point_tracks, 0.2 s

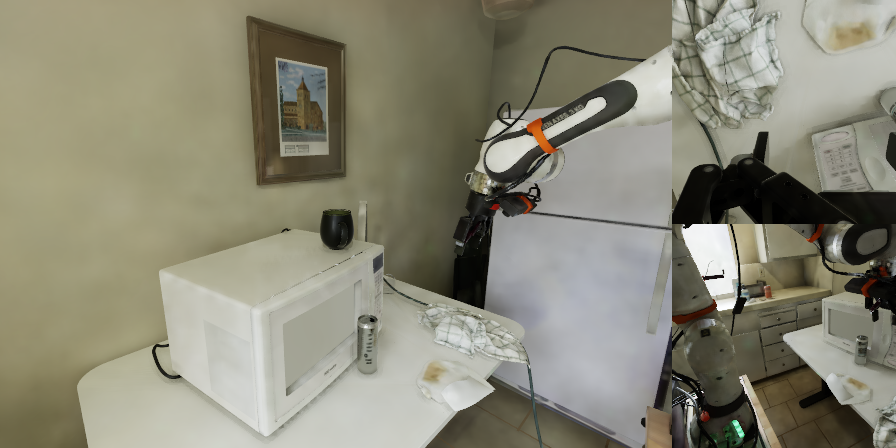R 354 73 885, -15 92 37, -74 14 -65, 87. Camera 608, -1 -97 -23
0: (479.9, 209.8, 0.841)
1: (475.2, 247.3, 0.920)
2: (456.2, 255.0, 0.850)

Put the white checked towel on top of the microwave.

0: (478.4, 216.5, 0.879)
1: (474.9, 252.5, 0.956)
2: (456.5, 260.2, 0.886)
